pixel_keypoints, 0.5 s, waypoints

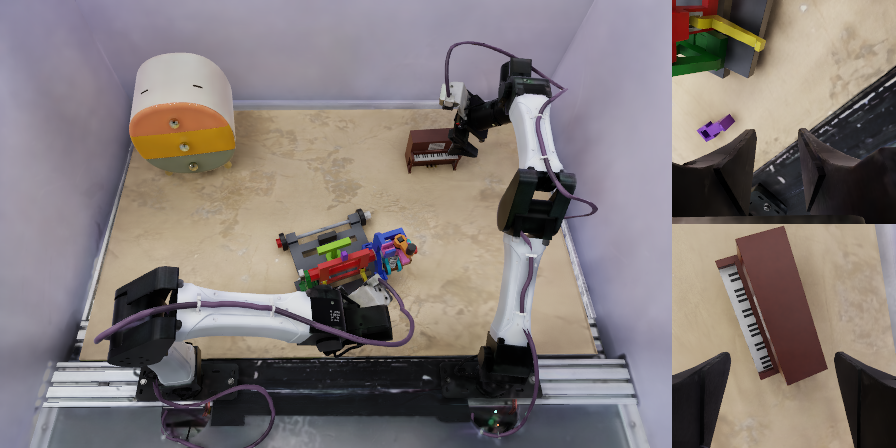R 289 -219 1088, -63 6 77, 23 -93 27, 86. L -30 203 889, 3 4 100, 62 78 -5, 35. Camera 966, 0 -49 -87

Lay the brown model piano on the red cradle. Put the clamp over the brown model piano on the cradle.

R659348501611393499617340498 L459641531459667516457622528
